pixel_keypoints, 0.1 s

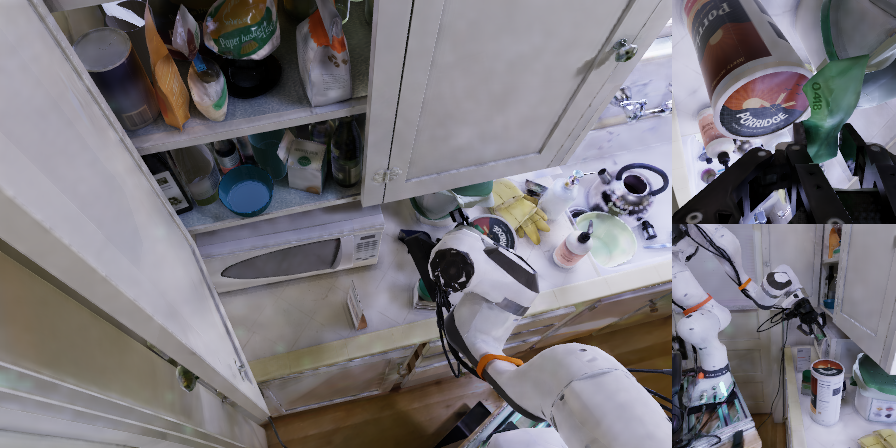R 297 19 1087, 35 -15 92, -41 -91 1, 27. Camera 1314, 0 -45 -89

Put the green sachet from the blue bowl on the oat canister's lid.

R645535515654524512650513512
